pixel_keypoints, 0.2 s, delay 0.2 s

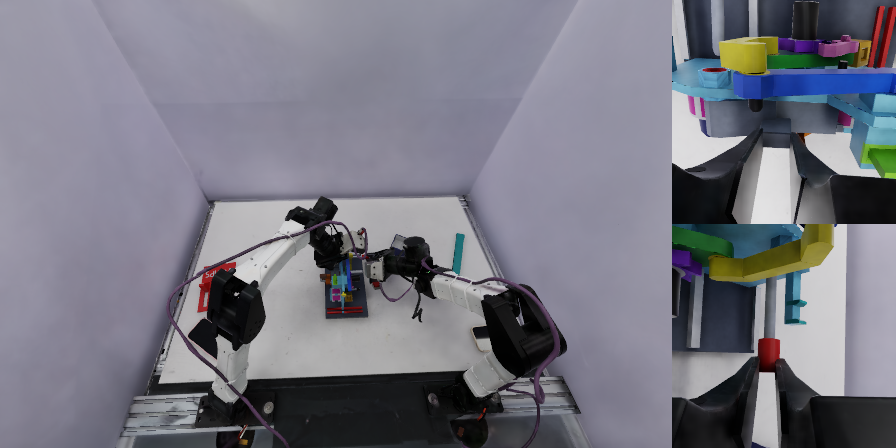R 109 112 876, -83 -5 56, -5 -98 -17, 14. L -12 125 835, 48 53 70, 4 78 -62, 22. Camera 878, 0 -62 -79

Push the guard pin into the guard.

R567556504532552495531544496 L476532500497566504496553496
